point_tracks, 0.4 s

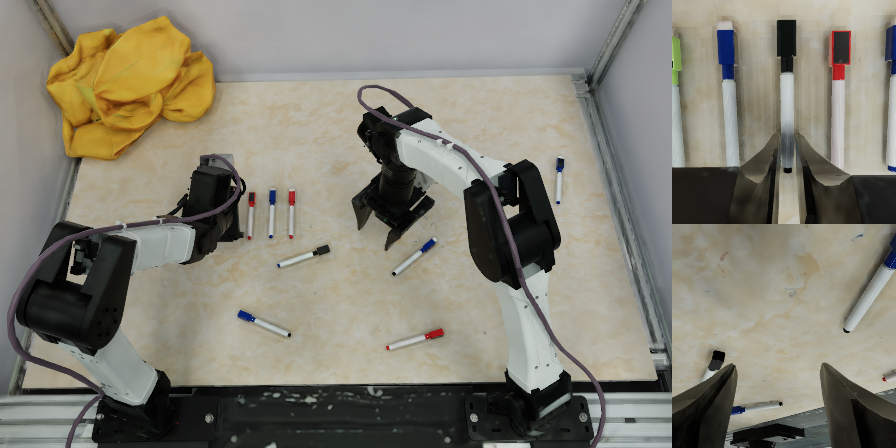R 77 15 1032, -2 55 83, 73 58 -36, 60. L -210 -2 1094, 2 -25 97, 100 -2 -3, 8. Camera 975, -3 -48 -87
0: (383.4, 193.4, 0.932)
1: (361.3, 219.7, 1.046)
2: (393.8, 244.8, 1.017)
10: (214.8, 239.7, 0.978)
11: (236.2, 222.6, 1.094)
12: (222.1, 222.9, 1.095)

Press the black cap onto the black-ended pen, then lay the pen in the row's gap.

0: (383.4, 193.4, 0.932)
1: (361.2, 219.7, 1.046)
2: (393.8, 244.9, 1.017)
10: (214.3, 242.6, 0.979)
11: (233.1, 226.3, 1.096)
12: (223.0, 226.5, 1.096)
